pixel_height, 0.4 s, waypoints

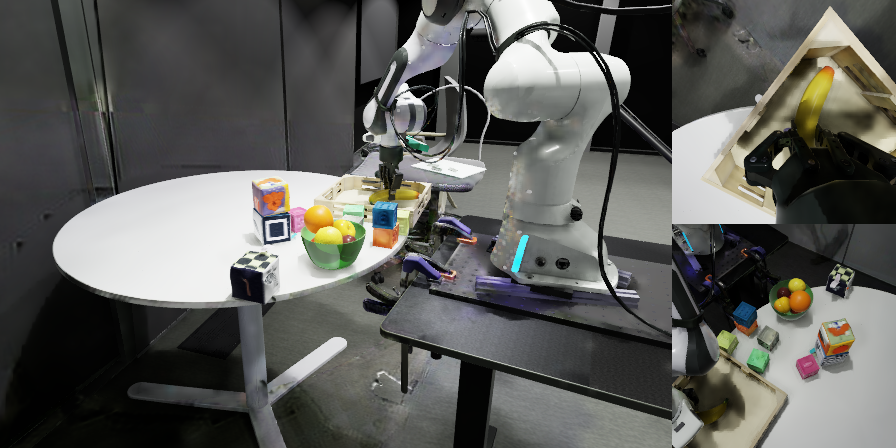R 172 487 1463, 0 100 1, 31 0 -95, 34. Camera 511, 0 37 93, 100 0 0

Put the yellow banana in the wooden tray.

R390194026499500500535
